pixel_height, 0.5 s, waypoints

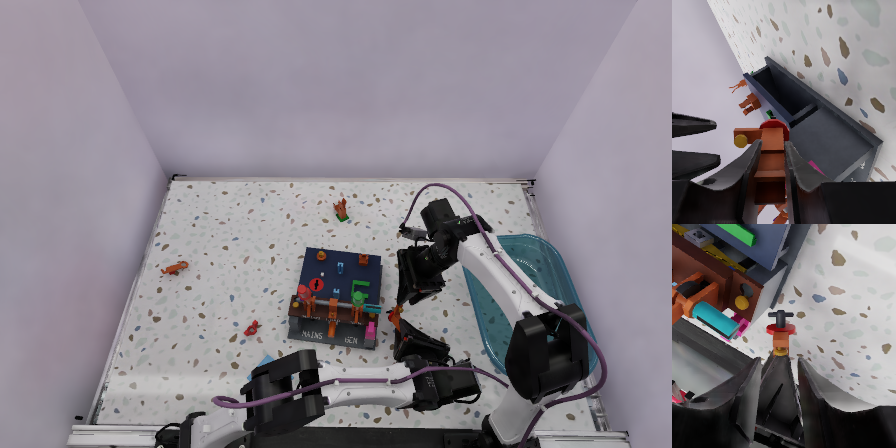R 151 855 383, -45 89 1, 87 43 23, 29. L 146 898 330, 8 53 84, -29 82 -49, 18. Camera 996, -1 83 56, 100 1 0

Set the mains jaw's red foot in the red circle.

R429295176562509468501 L404328098500500500482
